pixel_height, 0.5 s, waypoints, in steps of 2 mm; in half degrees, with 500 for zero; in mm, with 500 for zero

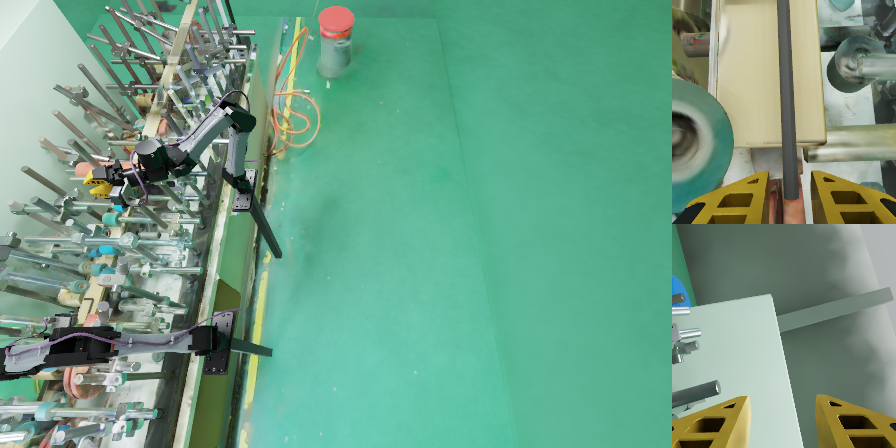R -687 747 466, -85 -24 -46, 13 -96 26, 28. L -867 1117 120, 0 80 60, 100 3 -4, 16. Camera 2034, 0 91 42, 100 0 0

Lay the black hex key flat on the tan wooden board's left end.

R092187644500500500501 L063324493494502523499
